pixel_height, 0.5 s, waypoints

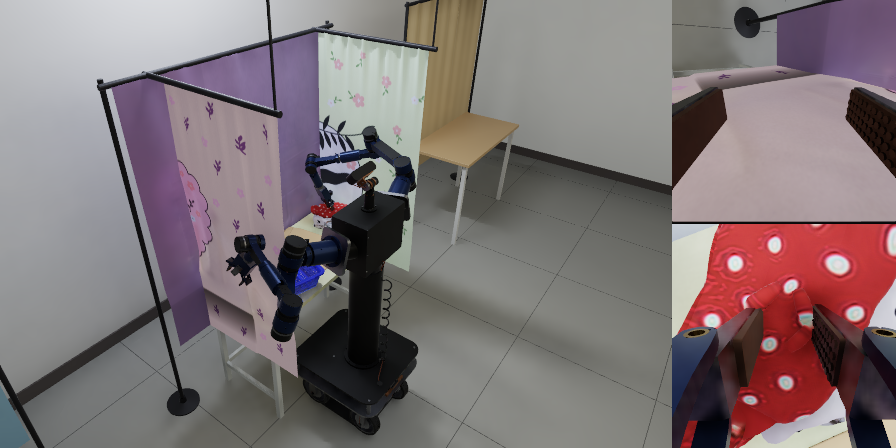R -32 1520 2513, 32 91 27, 57 4 -82, 31. L -438 1366 1677, -45 82 36, -66 -58 48, 75. Camera 1625, 0 55 84, 100 0 0

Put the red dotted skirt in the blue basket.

R331206119500500500515
